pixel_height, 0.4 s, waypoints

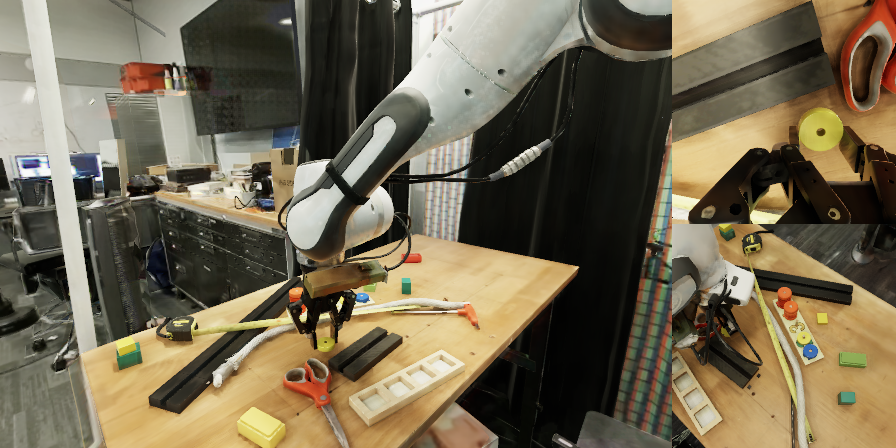R -39 376 591, -1 100 1, -90 0 -43, 35. Camera 406, -1 24 97, 100 4 0

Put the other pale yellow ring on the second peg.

R330310079499460498480
